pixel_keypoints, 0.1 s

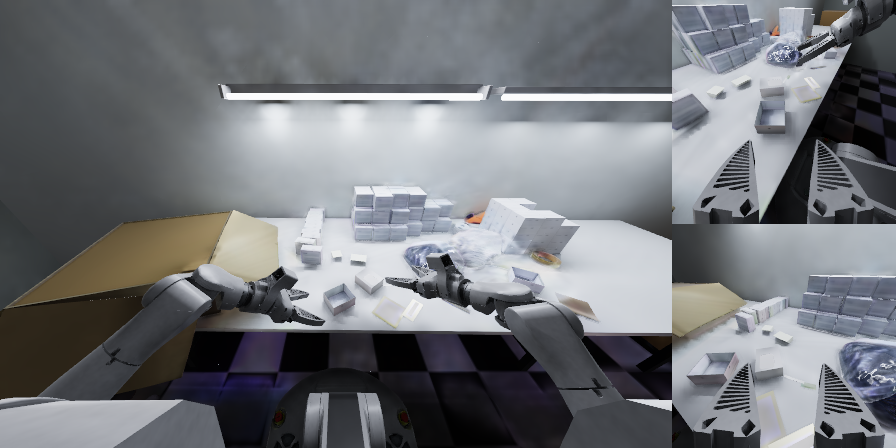R 243 187 718, -40 5 91, 89 -23 40, 119. L -75 276 632, 60 43 68, 52 44 -74, 107. Base. Camera 654, 0 -86 -50

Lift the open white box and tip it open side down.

R591585500551583503577567497 L449617500487650494469604506 B510499500
